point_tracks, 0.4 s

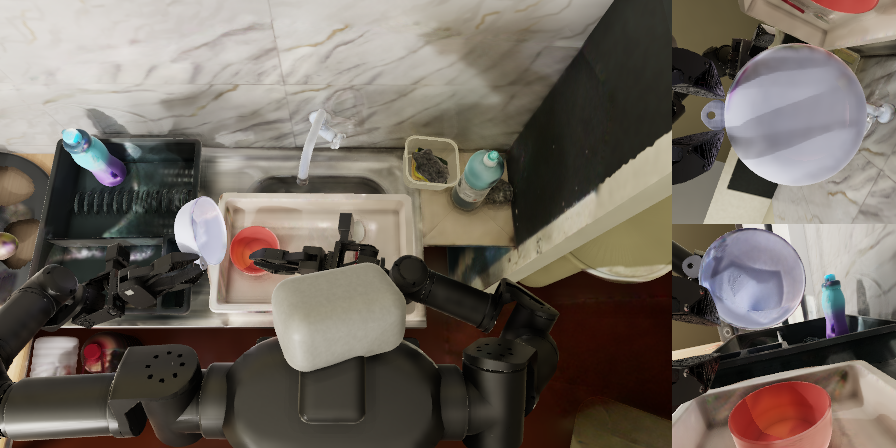R -181 82 1086, -97 -6 25, 19 49 85, 27. L -285 81 992, 93 -37 -5, -27 -58 -77, 32. Camera 1215, -1 -31 -95
0: (306.3, 264.4, 1.055)
1: (252.7, 255.6, 1.066)
2: (259.6, 264.3, 1.106)
10: (146.0, 283.9, 0.997)
11: (192.4, 256.4, 0.972)
12: (204.6, 269.4, 1.012)

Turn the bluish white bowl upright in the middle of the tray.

0: (299.9, 261.9, 1.057)
1: (247.2, 248.2, 1.066)
2: (252.5, 260.0, 1.104)
10: (146.0, 283.9, 0.997)
11: (193.9, 258.0, 0.977)
12: (203.2, 268.0, 1.007)
